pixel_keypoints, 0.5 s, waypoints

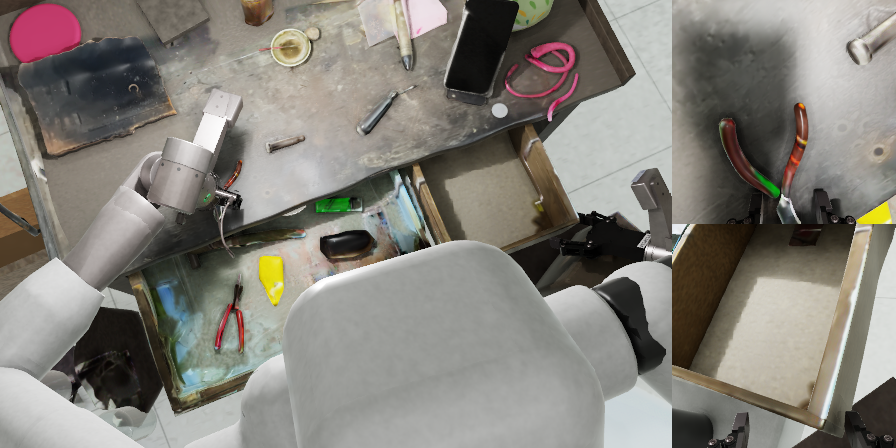R 400 11 1110, -68 -20 70, 68 -54 50, 70. L -192 -42 1065, 5 8 100, 96 29 -7, 40. Camera 1050, 0 -21 -98

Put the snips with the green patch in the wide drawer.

R800533501716531501743489500 L366450506389466507379461504
